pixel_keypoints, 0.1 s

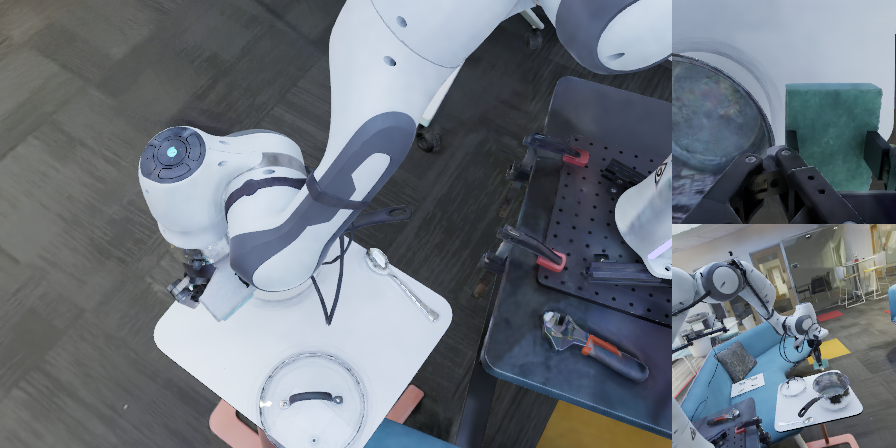R -174 97 904, -3 49 87, -70 62 -37, 50. Camera 974, 0 -50 -87

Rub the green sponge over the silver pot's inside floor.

R394507499415558489398572508
